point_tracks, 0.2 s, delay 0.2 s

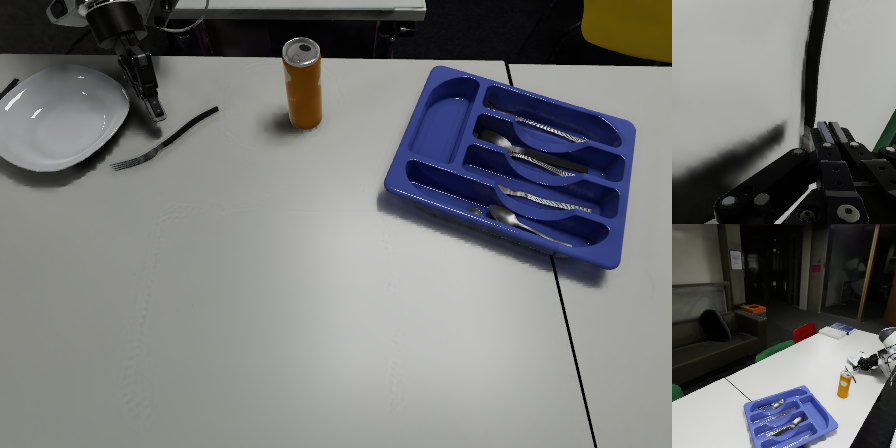R -292 -181 703, 34 91 26, 53 4 -85, 4. Camera 596, 1 -45 -89
0: (123.1, 38.4, 0.672)
1: (155.9, 114.3, 0.713)
2: (158.5, 111.8, 0.693)

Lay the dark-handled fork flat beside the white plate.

0: (129.5, 38.8, 0.676)
1: (162.2, 114.6, 0.724)
2: (166.9, 110.6, 0.692)
